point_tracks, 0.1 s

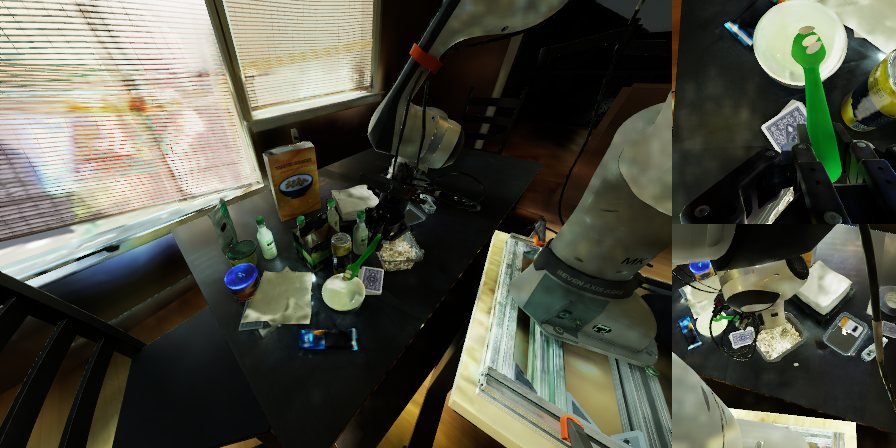R 107 56 590, -34 91 24, -67 -41 62, 22. Camera 551, -5 -79 -61
0: (392.9, 203.6, 0.561)
1: (381.5, 248.3, 0.577)
2: (369.5, 241.1, 0.603)

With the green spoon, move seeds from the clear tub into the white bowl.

0: (391.5, 204.3, 0.557)
1: (377.9, 247.3, 0.584)
2: (372.1, 243.8, 0.596)
